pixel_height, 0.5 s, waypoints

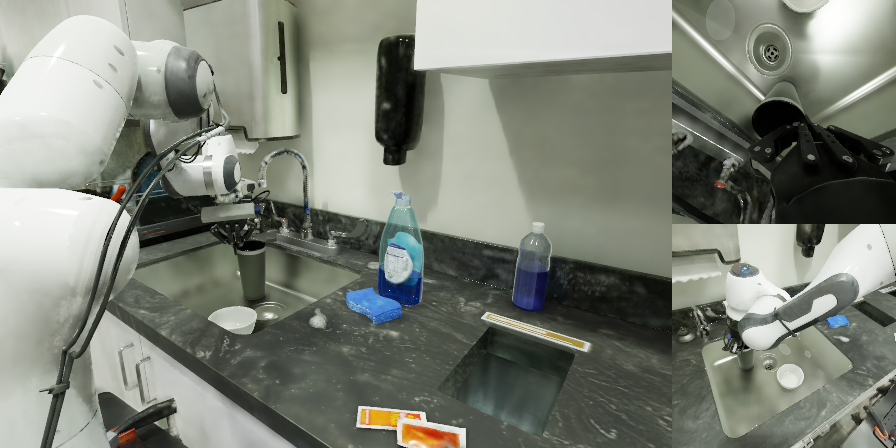R -294 399 1109, 3 98 19, -99 5 -12, 6. Camera 405, 0 28 96, 100 1 0

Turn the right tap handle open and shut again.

R238251004499501500526
